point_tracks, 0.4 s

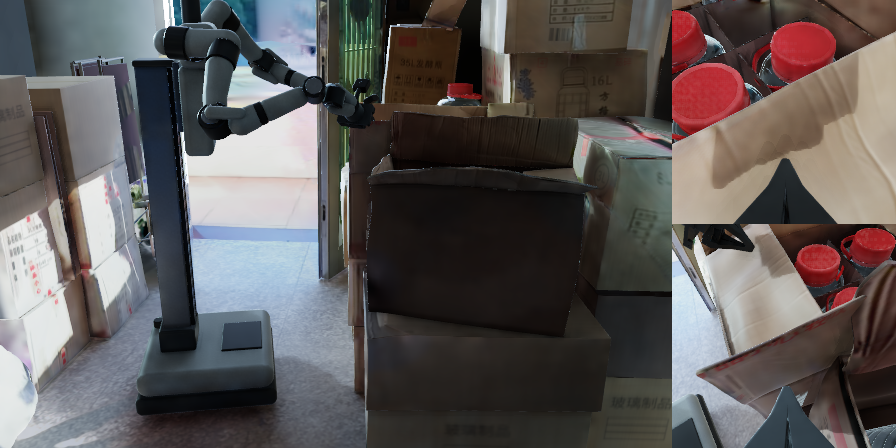R 86 -303 1809, 34 24 91, 91 16 -39, 0. L 148 -320 2121, 68 68 -29, -60 27 -75, 0. Base. Camera 1370, 0 -94 -34
0: (351.4, 108.8, 1.700)
1: (361.0, 124.8, 1.813)
2: (367.0, 125.4, 1.806)
10: (354.3, 114.0, 2.156)
11: (375.8, 135.3, 2.114)
12: (378.8, 134.4, 2.129)
base: (0.000, 0.000, 0.000)

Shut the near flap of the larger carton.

0: (351.4, 108.9, 1.701)
1: (360.9, 124.8, 1.813)
2: (366.9, 125.4, 1.806)
10: (359.6, 120.7, 2.145)
11: (381.4, 144.0, 2.118)
12: (383.9, 143.0, 2.134)
base: (0.000, 0.000, -0.001)
